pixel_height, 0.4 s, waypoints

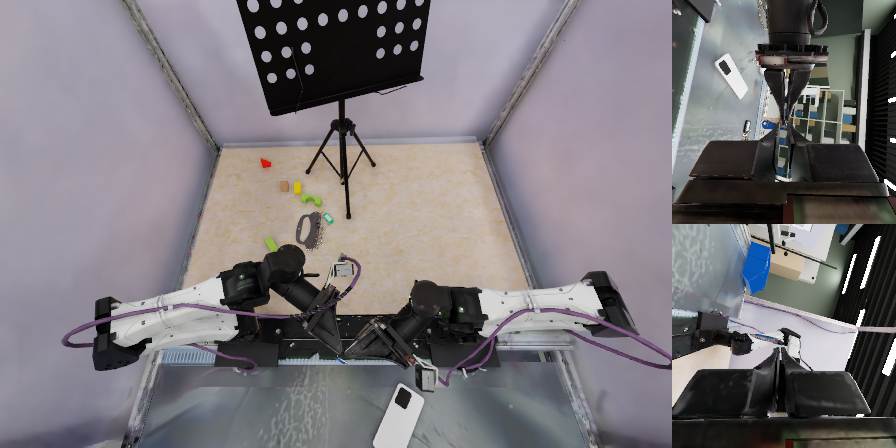R 12 599 35, -74 10 -66, 9 -96 -25, 3. L -18 594 54, 81 24 -54, 12 -96 -24, 10. Camera 860, -3 87 48, 100 4 0

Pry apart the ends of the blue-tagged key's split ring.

R352353261500501502497 L336345269501503501499
